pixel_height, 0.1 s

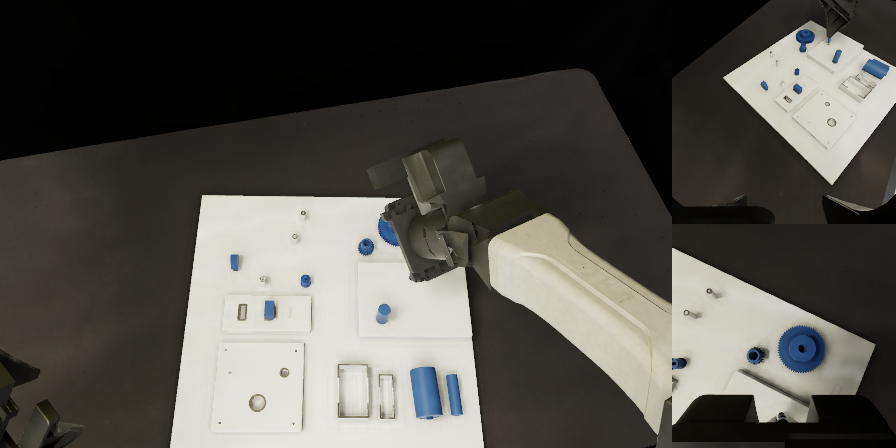R 124 686 293, -20 89 42, 90 0 44, 10. L -264 575 95, 51 69 52, 72 0 -70, 74. Camera 744, 2 89 46, 100 -3 0

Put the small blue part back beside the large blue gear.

R416268056499502500490 L049406170500500500500
